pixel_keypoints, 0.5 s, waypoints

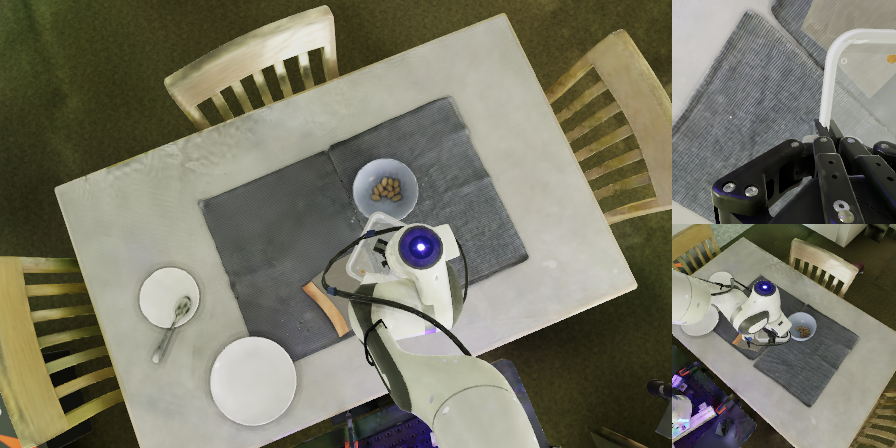R 138 78 1167, 2 13 99, -89 -44 8, 5. Camera 1294, 0 -14 -99

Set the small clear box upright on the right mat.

R644525501634536501626532500
